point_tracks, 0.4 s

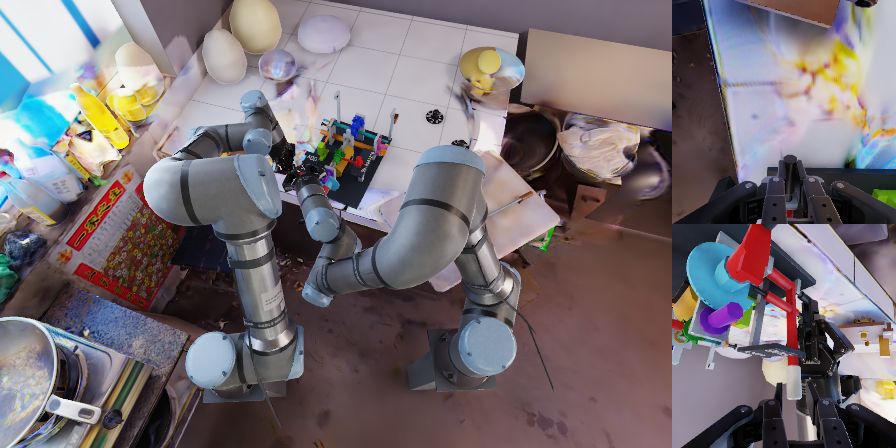R -110 -175 1103, -26 -59 76, -93 37 -3, 27. L -158 -181 1267, 25 54 81, 42 -81 41, 13. Camera 1068, -2 -47 -89
0: (308.0, 187.0, 1.012)
1: (307.1, 164.0, 1.104)
2: (292.9, 169.5, 1.102)
10: (277.9, 148.3, 1.170)
11: (293.2, 168.9, 1.274)
12: (288.7, 176.0, 1.260)

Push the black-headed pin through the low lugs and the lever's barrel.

0: (307.9, 187.0, 1.011)
1: (307.2, 163.9, 1.104)
2: (292.8, 169.5, 1.102)
10: (279.2, 149.1, 1.168)
11: (293.8, 171.0, 1.269)
12: (291.1, 175.3, 1.261)
